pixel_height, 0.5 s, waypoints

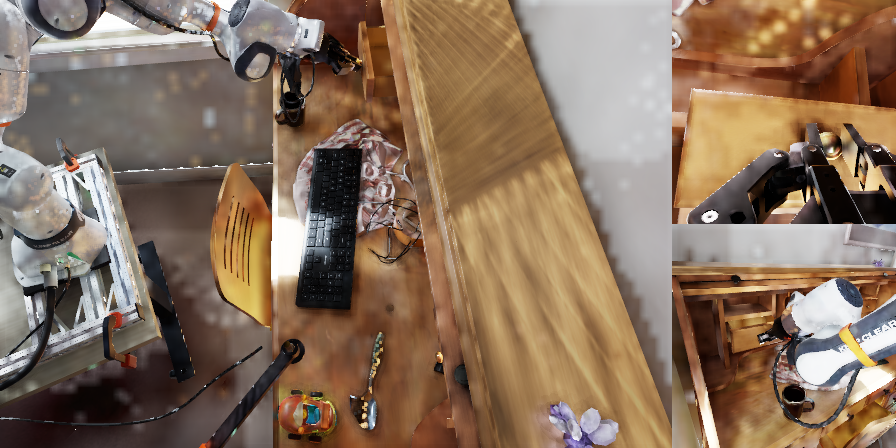R 43 825 896, 76 62 22, -28 1 96, 22. Camera 1015, -1 89 45, 100 1 0

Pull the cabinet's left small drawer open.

R350063190501501500478
